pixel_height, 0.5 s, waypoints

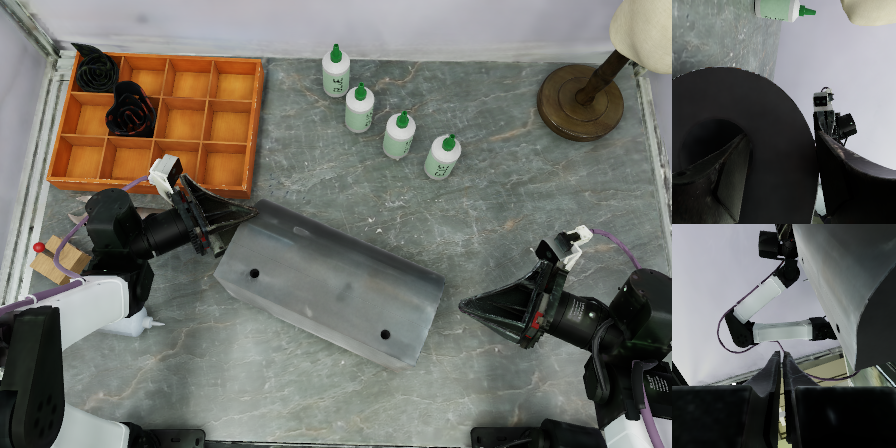R 174 642 90, -88 17 44, 4 96 -29, 0. L -140 744 233, 86 19 48, 12 -98 17, 53. Camera 866, 0 96 29, 100 0 0

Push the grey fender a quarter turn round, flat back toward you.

R473302224500500499500 L254229134512506496463
